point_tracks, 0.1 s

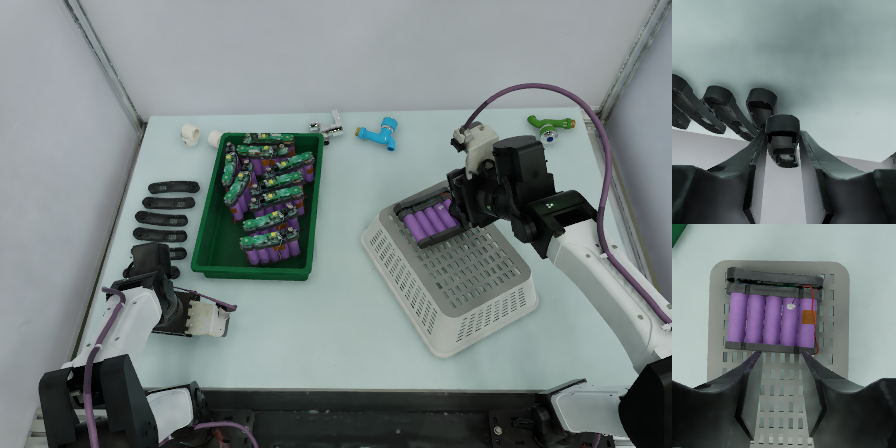R 219 -33 894, -34 -22 91, 88 -43 22, 30. L -348 180 997, -12 34 93, -10 93 -35, 25. Camera 963, -6 -54 -84
0: (506.2, 219.3, 0.785)
1: (450.0, 210.9, 0.889)
2: (473.7, 198.7, 0.900)
10: (142.5, 304.8, 0.885)
11: (154.2, 328.3, 0.989)
12: (159.2, 305.3, 1.005)

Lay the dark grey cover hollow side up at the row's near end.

0: (505.9, 218.2, 0.784)
1: (449.6, 209.2, 0.888)
2: (473.1, 197.1, 0.899)
10: (142.4, 308.1, 0.889)
11: (152.8, 327.7, 0.994)
12: (155.5, 317.5, 1.002)
